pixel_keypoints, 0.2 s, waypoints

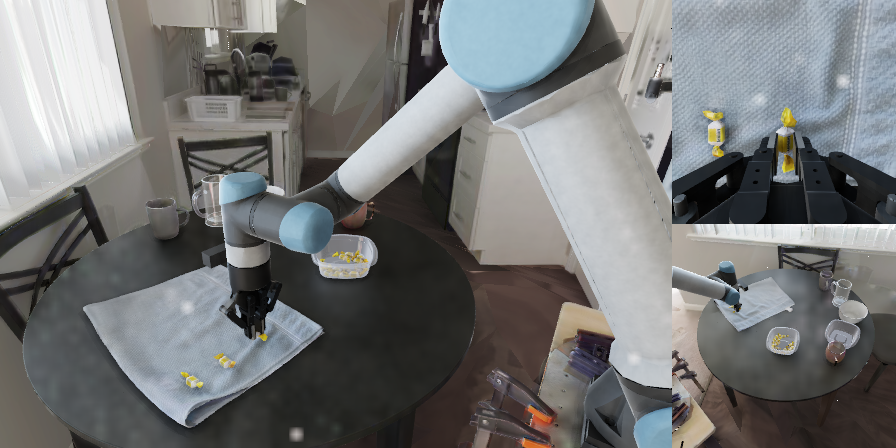R -156 200 767, -1 91 42, 65 -31 69, 13. Camera 551, 1 -91 -41

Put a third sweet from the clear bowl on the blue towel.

R417588512418670515425662504
